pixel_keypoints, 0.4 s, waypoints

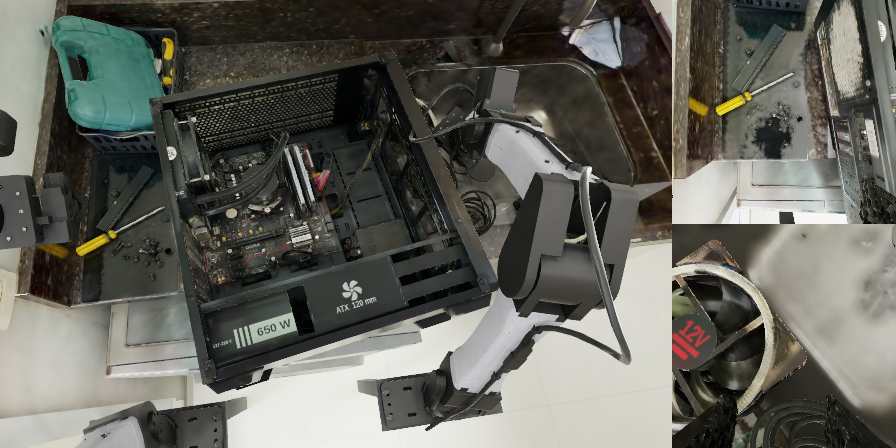R 225 -171 820, -9 -17 98, 74 65 18, 44. L -334 -15 444, -10 -10 99, 99 -11 9, 94. Camera 739, 8 -36 -93

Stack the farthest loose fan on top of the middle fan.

R635364502602347501626383501 L122494500
